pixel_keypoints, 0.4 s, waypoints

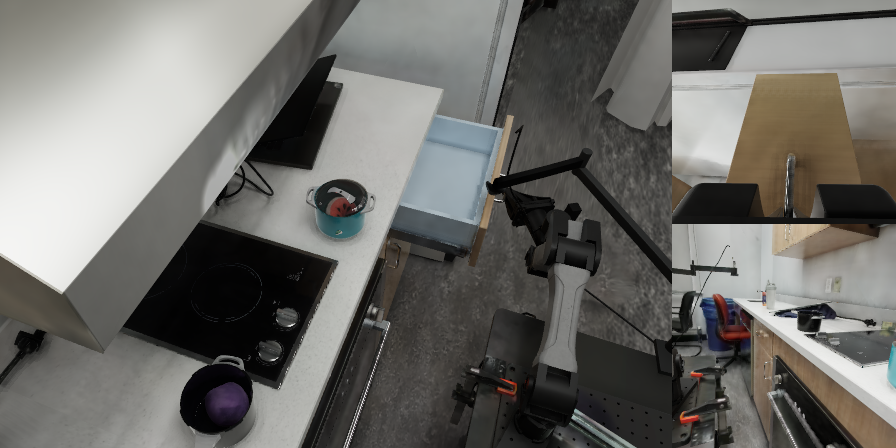R 451 -85 1398, -17 -79 59, -3 61 79, 7. Camera 883, 0 -66 -75

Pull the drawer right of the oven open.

R686505498673442490667462506
